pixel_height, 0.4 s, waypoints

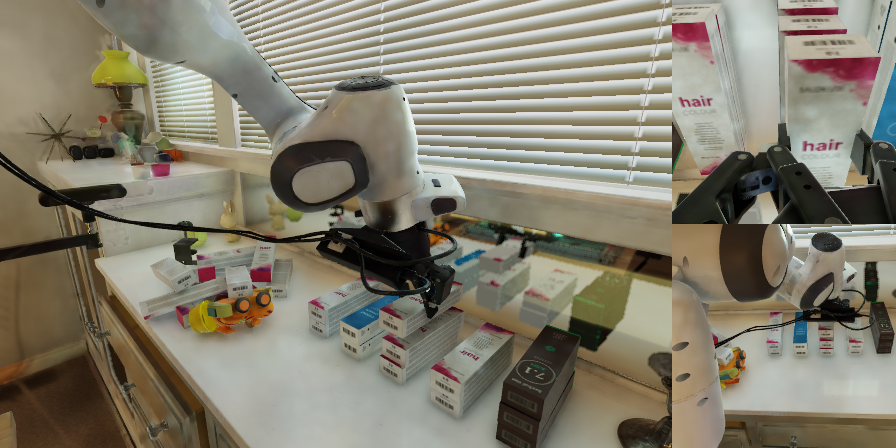R 123 287 524, 27 93 25, -67 -1 75, 45. Camera 388, -1 28 96, 100 2 0

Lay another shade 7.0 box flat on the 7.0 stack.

R421314083499501499461
